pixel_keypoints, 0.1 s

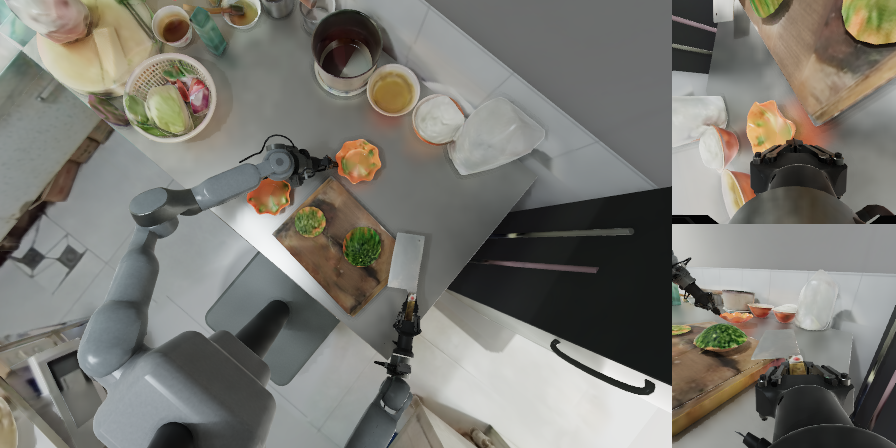R 259 253 1142, 22 -92 32, 97 18 -15, 26. L 12 -210 1199, 66 -9 74, -73 12 67, 2. Camera 1230, 0 -5 -100

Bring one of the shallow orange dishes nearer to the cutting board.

R570663501572609500578611503 L480412509502414506504413512
